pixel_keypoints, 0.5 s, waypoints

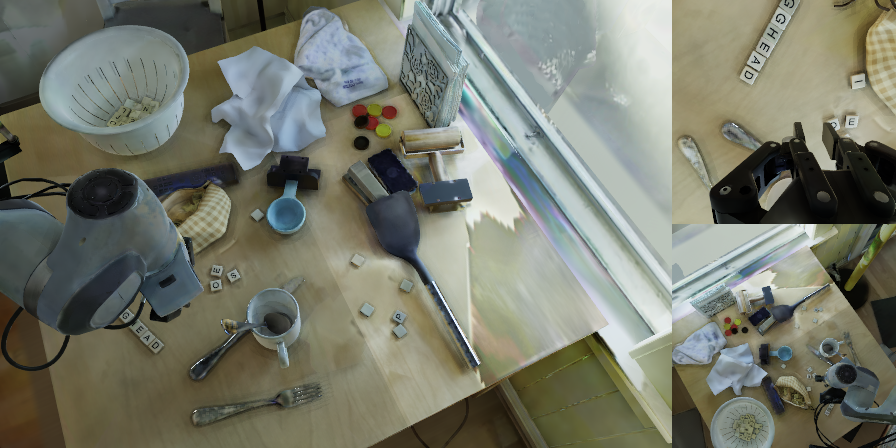R -245 113 852, -1 43 90, 14 -89 42, 27. Camera 897, 1 -45 -89

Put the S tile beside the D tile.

R384511580403575569391539568
